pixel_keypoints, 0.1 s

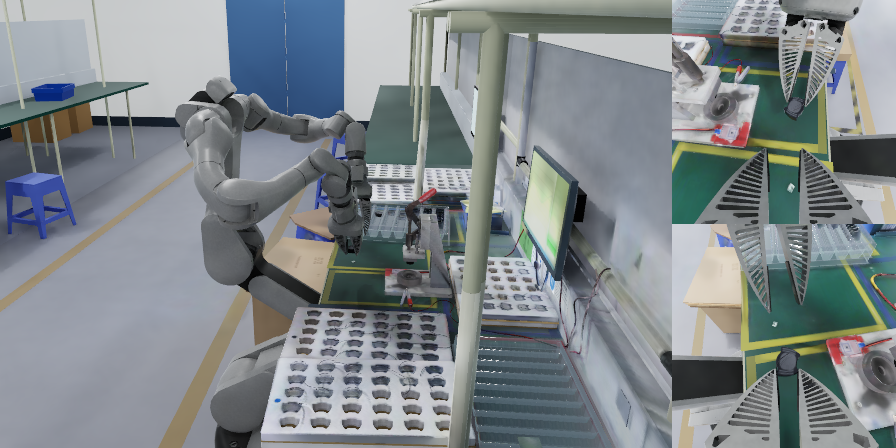R 49 82 1850, 14 62 77, 96 9 -25, 25. L 73 23 1949, 2 98 -21, -100 2 -1, 40. Camera 818, 0 -94 -34

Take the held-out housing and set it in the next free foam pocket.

R508509484510544484520546484 L518456515510508514531507517
